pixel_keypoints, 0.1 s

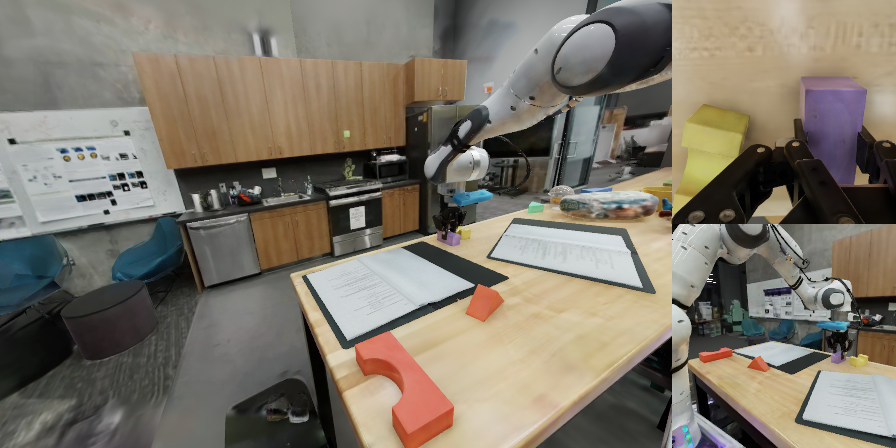R 423 45 864, 10 95 30, -93 19 -30, 32. Camera 369, -10 -95 -30

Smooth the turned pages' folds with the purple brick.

R618449471619497467614499477
